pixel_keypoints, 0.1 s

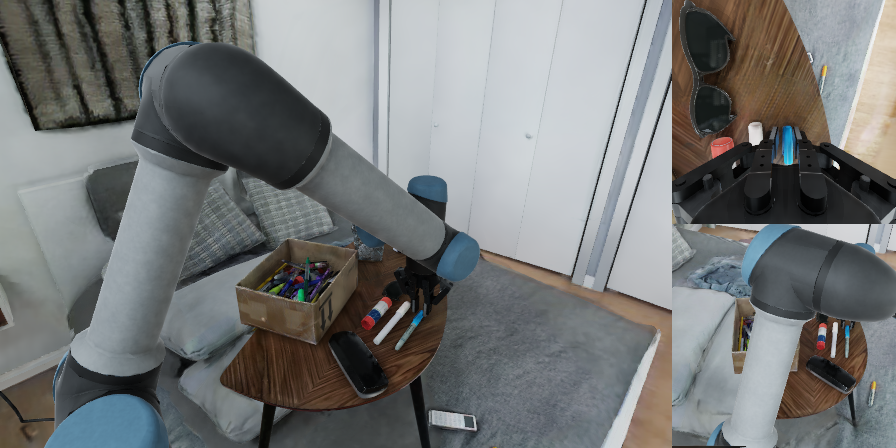R 193 186 875, 5 89 45, 81 23 -54, 19. Camera 599, -6 -89 -45

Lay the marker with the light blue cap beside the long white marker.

R587552497576614500594624494
